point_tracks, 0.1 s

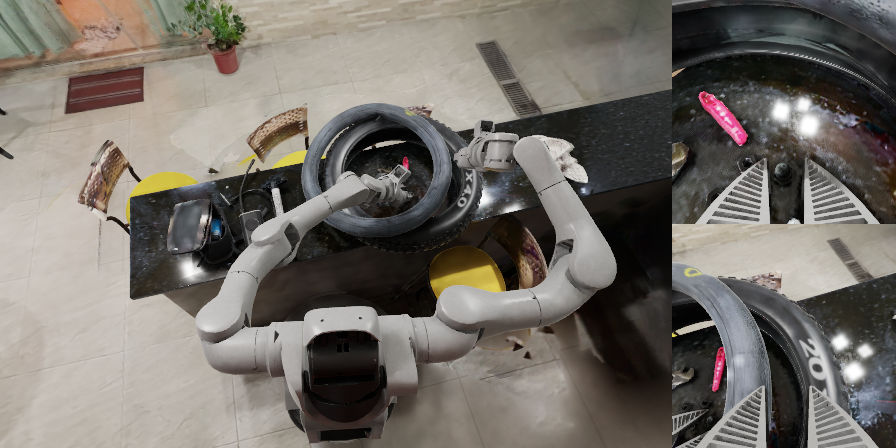R 409 -206 1231, 7 -11 99, 99 9 -6, 37. L 260 -119 1414, 52 -6 85, 66 66 -35, 32. Camera 1231, -1 -46 -89
0: (474.9, 157.1, 1.112)
1: (455.3, 158.8, 1.233)
2: (473.3, 160.2, 1.229)
10: (394.2, 191.2, 1.311)
11: (412.0, 196.0, 1.405)
12: (401.8, 187.1, 1.423)

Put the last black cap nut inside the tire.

0: (474.8, 157.2, 1.112)
1: (455.0, 158.8, 1.233)
2: (473.5, 160.3, 1.229)
10: (394.8, 191.2, 1.310)
11: (412.8, 196.1, 1.403)
12: (402.4, 186.9, 1.422)
